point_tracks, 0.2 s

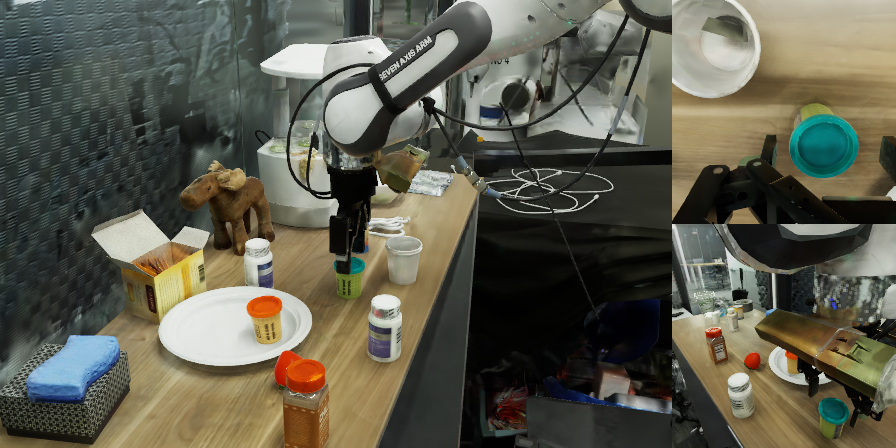R 24 58 1137, 0 92 40, -30 38 -88, 73. Camera 569, 0 -92 -40
0: (351.5, 189.5, 1.089)
1: (359.0, 248.7, 1.178)
2: (342.6, 273.7, 1.096)

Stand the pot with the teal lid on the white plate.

0: (348.4, 195.6, 1.096)
1: (355.7, 255.4, 1.179)
2: (341.1, 277.2, 1.110)
